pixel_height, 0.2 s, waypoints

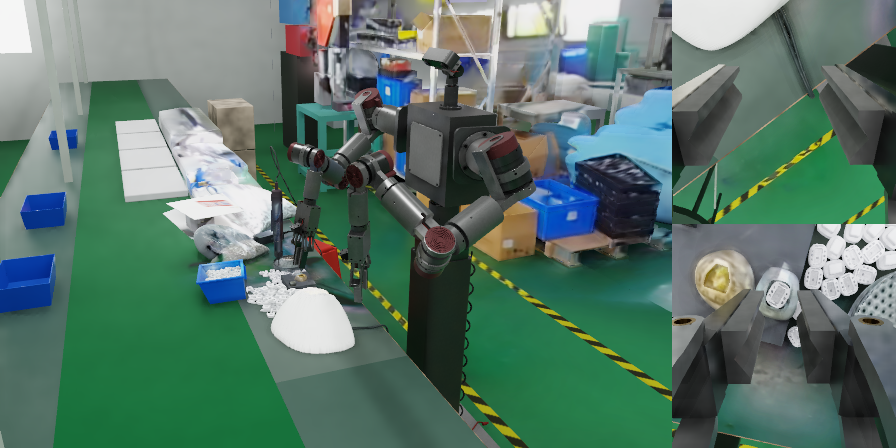R -120 806 1840, -17 98 -11, -57 -1 82, 19. L 67 732 1474, 5 98 19, 27 -19 94, 46. Camera 869, 0 34 94, 100 0 0

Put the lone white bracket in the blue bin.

R299262063500500500499 L342281131502524505501
